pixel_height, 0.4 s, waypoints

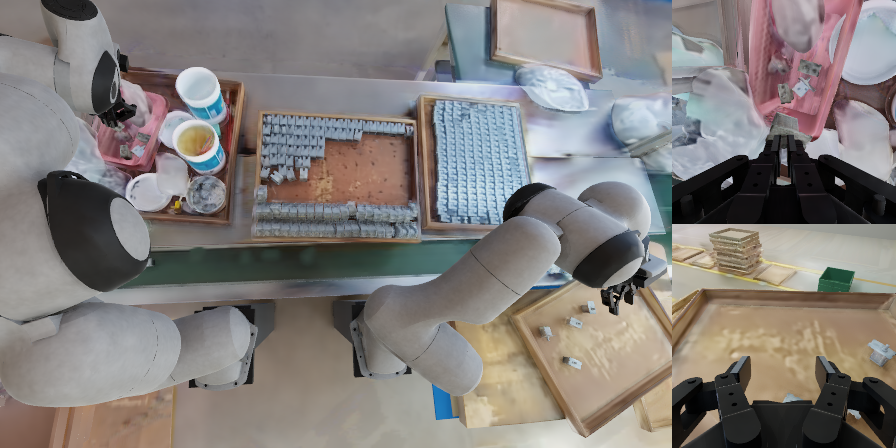R 958 848 -16, 40 51 -76, -88 0 -47, 58. L -497 723 437, -36 93 -5, 93 36 1, 6. Camera 960, 10 96 24, 99 -10 0

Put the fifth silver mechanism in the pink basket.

R622305112500500500499 L112134189485487482494
